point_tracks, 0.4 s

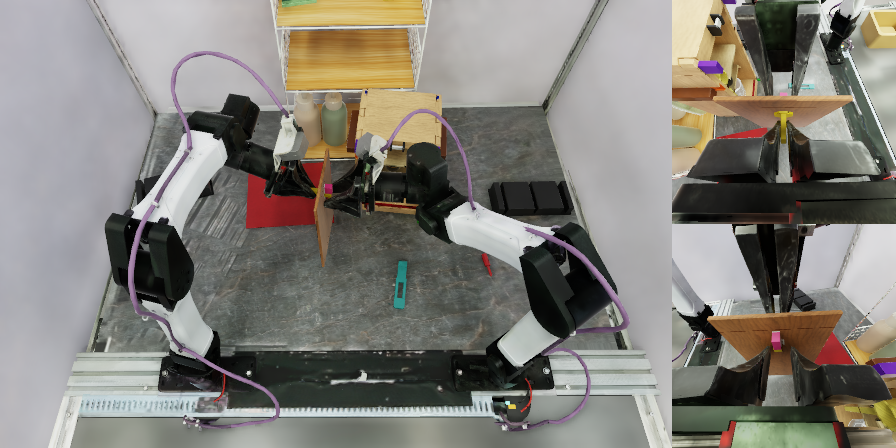R -10 -59 877, -98 -8 15, 15 -84 53, 31. L -48 -66 871, 92 30 25, -14 86 -50, 8. Camera 955, -3 -50 -87
0: (391.9, 198.8, 0.859)
1: (329.1, 205.0, 0.864)
2: (333.1, 184.3, 0.891)
10: (252.5, 170.1, 0.841)
11: (310.2, 196.1, 0.864)
12: (312.7, 184.5, 0.878)

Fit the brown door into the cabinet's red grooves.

0: (395.0, 194.9, 0.847)
1: (331.1, 200.4, 0.848)
2: (334.9, 178.3, 0.873)
10: (251.7, 170.7, 0.841)
11: (309.3, 195.4, 0.869)
12: (311.0, 187.1, 0.879)
